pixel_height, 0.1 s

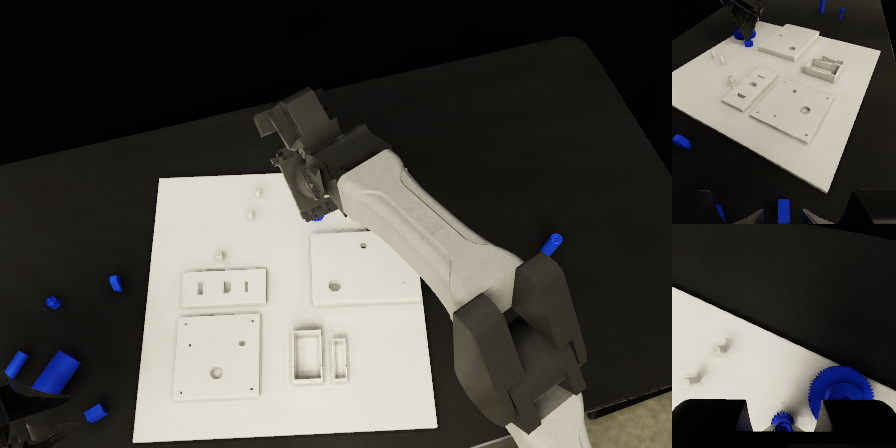R -30 741 386, -22 87 44, 89 0 46, 12. L -322 708 96, 73 50 47, 54 0 -84, 32. Camera 777, 0 90 44, 100 0 0

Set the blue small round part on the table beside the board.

R319195081500501500488 L064416069500500500499
